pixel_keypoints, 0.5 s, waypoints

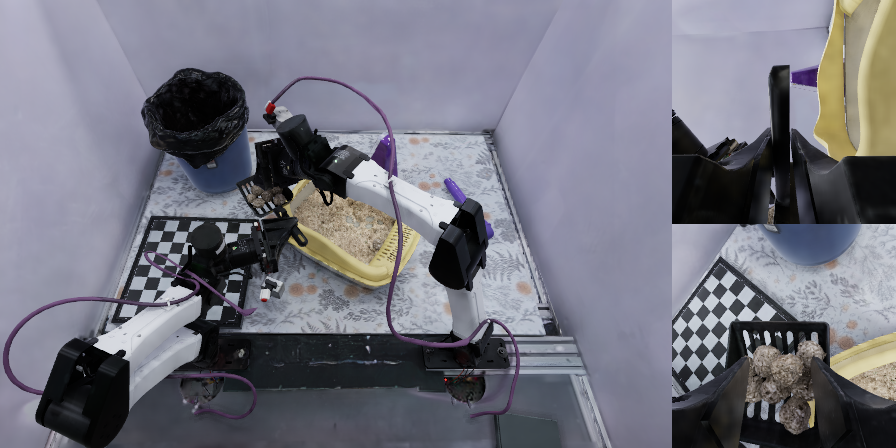R -159 -112 810, -70 -19 69, 71 -33 62, 49. L -96 4 786, 95 -24 22, -6 52 85, 12. Camera 887, 2 -54 -84

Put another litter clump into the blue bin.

R497432453450435469478422470 L403523500457506493457499506
